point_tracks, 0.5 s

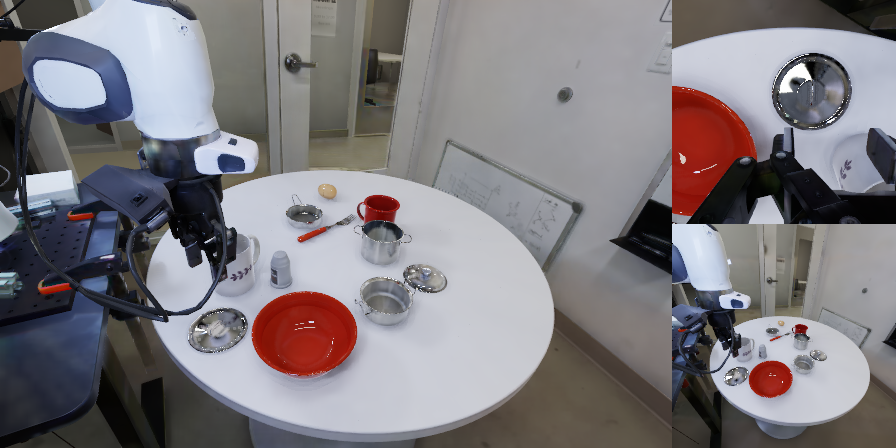R -196 68 506, -6 85 52, -80 -35 48, 57. Camera 469, 6 -85 -52
0: (194.7, 198.7, 0.444)
1: (223.7, 279.5, 0.488)
2: (192.7, 258.7, 0.525)

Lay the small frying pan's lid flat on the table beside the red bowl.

done
